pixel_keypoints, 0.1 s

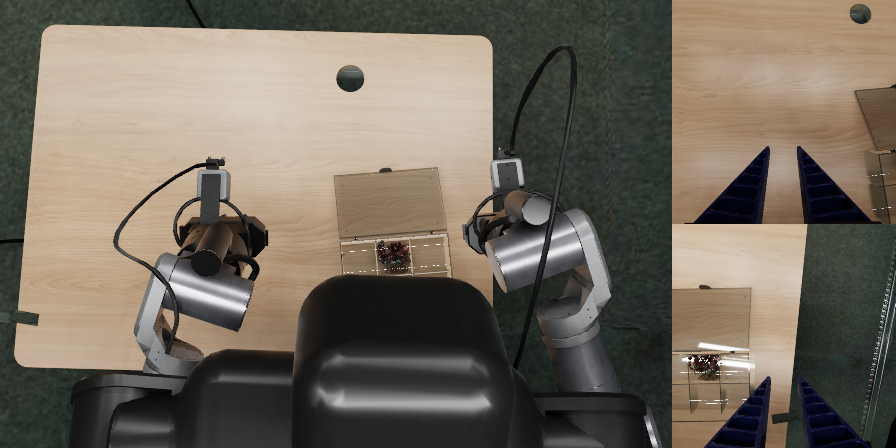R 244 3 1270, -3 -16 99, 99 -10 1, 29. L -155 -9 1276, 4 -37 93, 100 -1 -5, 29. Camera 1403, 0 -16 -99

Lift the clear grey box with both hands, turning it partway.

R671508507639502508667497508 L405533506431494507402494507
